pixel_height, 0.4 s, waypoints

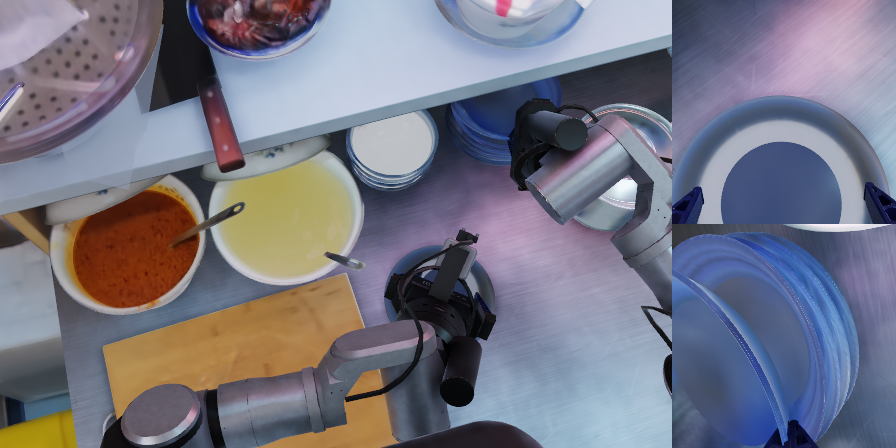R 263 950 510, 2 82 57, -3 57 -82, 3. L 160 995 300, 30 72 63, 91 -2 -41, 83. Camera 1084, 0 93 37, 100 0 0

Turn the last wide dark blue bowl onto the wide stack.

R513141129500500500497 L447284082500500500502
